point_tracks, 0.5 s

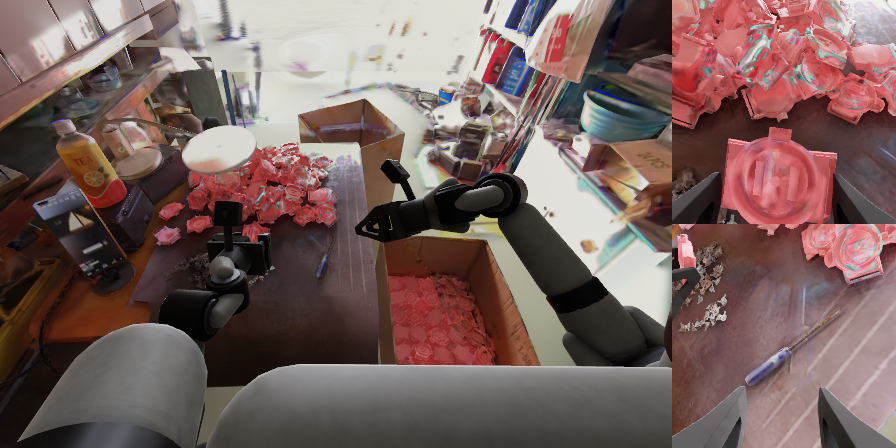R 59 9 599, -76 22 62, 61 -10 79, 37. L -170 29 625, 10 -38 92, 99 2 -10, 59. Base. Camera 928, 1 -69 -72
0: (422.4, 214.3, 0.525)
1: (358.0, 230.2, 0.576)
2: (373.3, 227.0, 0.621)
10: (229.1, 268.0, 0.515)
11: (272.3, 238.4, 0.621)
12: (235.3, 237.6, 0.629)
base: (0.000, 0.000, 0.000)

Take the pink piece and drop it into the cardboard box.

0: (404.1, 209.0, 0.531)
1: (339.2, 226.6, 0.567)
2: (353.3, 224.6, 0.616)
10: (248.9, 277.2, 0.516)
11: (293.0, 241.3, 0.605)
12: (270.8, 234.9, 0.617)
